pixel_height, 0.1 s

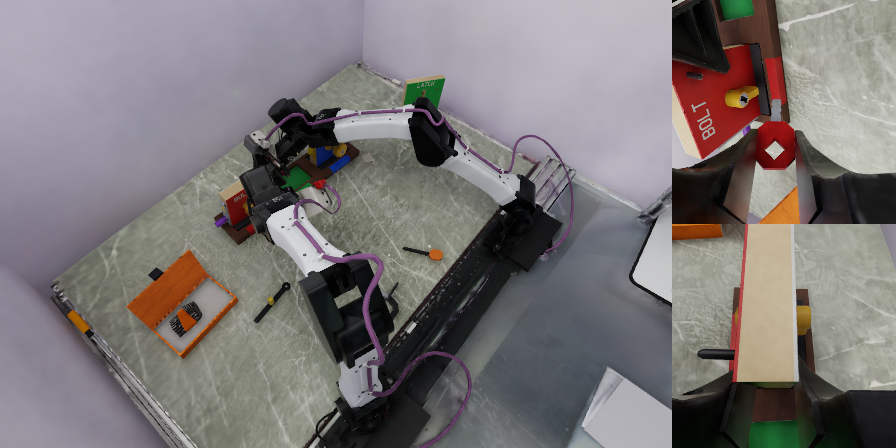R -195 850 651, -72 35 -60, -67 -10 74, 30. L -147 812 533, -1 80 60, 49 53 -69, 32. Camera 939, 0 84 54, 100 0 0

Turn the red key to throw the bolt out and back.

R257191089499497500470 L270220128500500500468
